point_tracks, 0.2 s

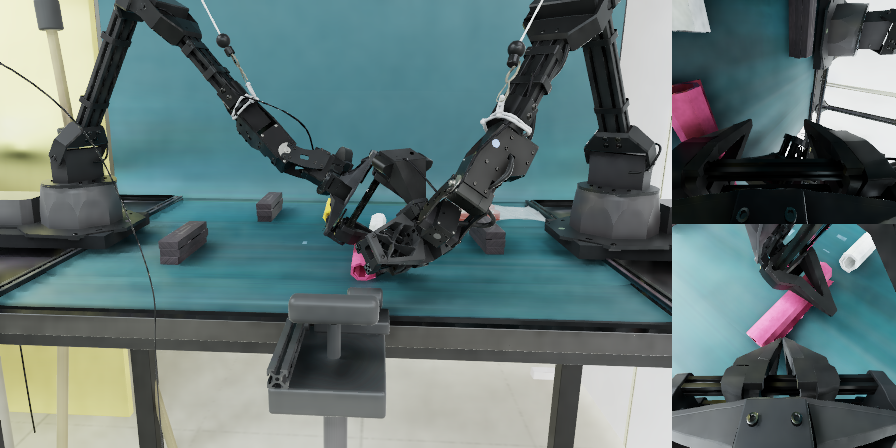R 65 65 802, -46 47 75, 80 -15 58, 0. L 102 0 857, 86 50 7, 50 -83 -24, 66. Camera 265, 0 -97 -23
0: (428.4, 230.5, 0.712)
1: (375.3, 269.8, 0.797)
2: (385.6, 267.1, 0.808)
10: (335.0, 185.3, 0.849)
11: (415.9, 201.2, 0.847)
12: (386.8, 246.6, 0.867)

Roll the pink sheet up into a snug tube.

0: (426.6, 234.0, 0.716)
1: (375.1, 273.0, 0.801)
2: (385.4, 270.3, 0.812)
10: (336.7, 167.7, 0.841)
11: (418.7, 183.5, 0.838)
12: (388.4, 230.8, 0.859)
